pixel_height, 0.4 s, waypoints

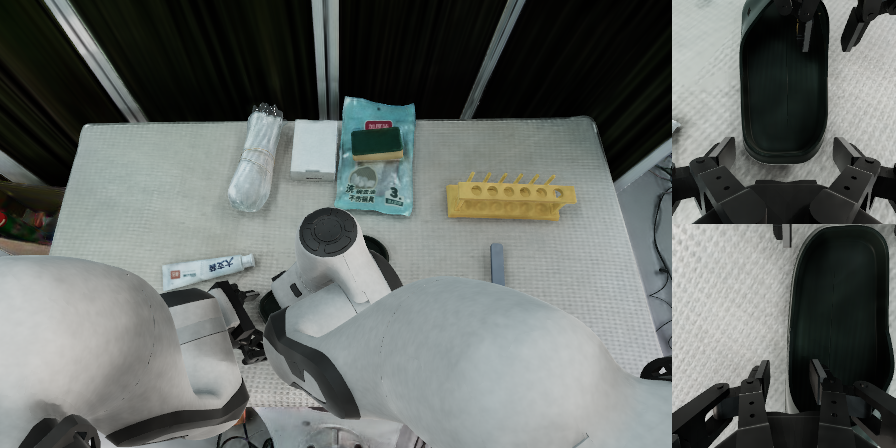R -5 807 194, 1 100 -1, -55 1 83, 36. L -126 828 169, 52 78 34, 55 0 -83, 85. Camera 855, 0 92 40, 100 0 0

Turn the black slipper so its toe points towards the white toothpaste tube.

R330301036500500501501 L270315018500500500500
